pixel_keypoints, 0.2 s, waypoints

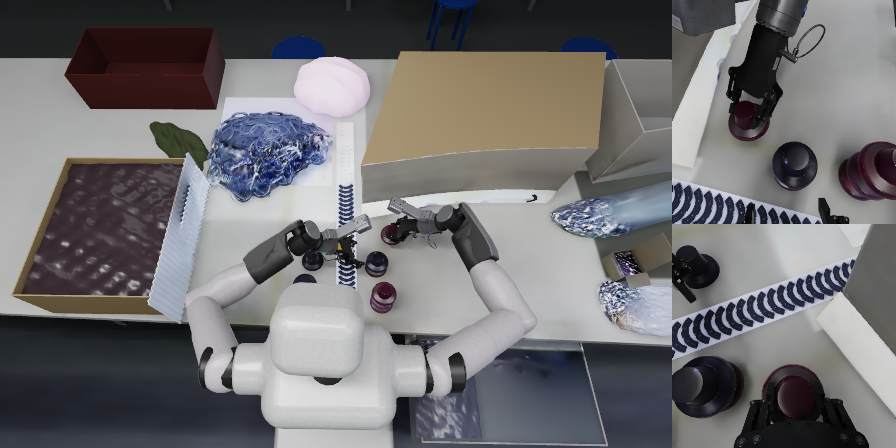R 196 23 1380, -55 15 82, 40 -82 41, 42. L 69 94 1299, 59 22 77, 27 85 -45, 70. Camera 1326, -1 -46 -89

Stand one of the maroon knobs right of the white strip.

R586505509559521511564505507 L506535503532564504523527503
